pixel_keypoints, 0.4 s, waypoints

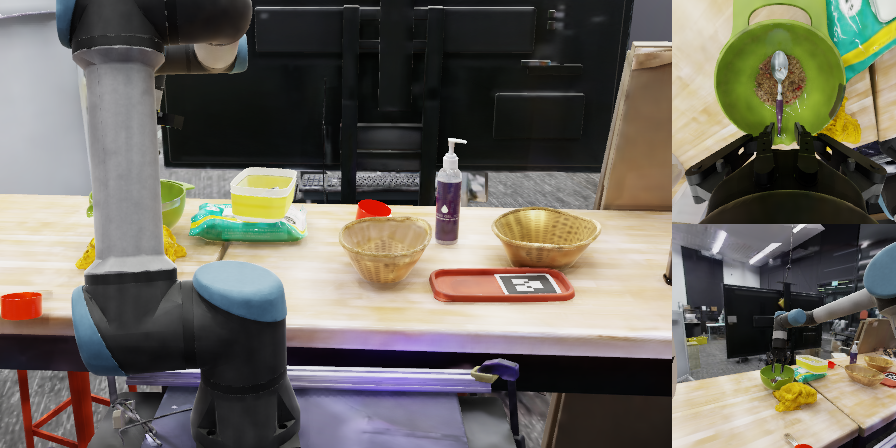R -412 -75 1491, -20 98 6, 82 20 -53, 32. Camera 563, 0 -94 -35

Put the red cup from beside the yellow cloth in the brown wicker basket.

R244384378213482384265492381
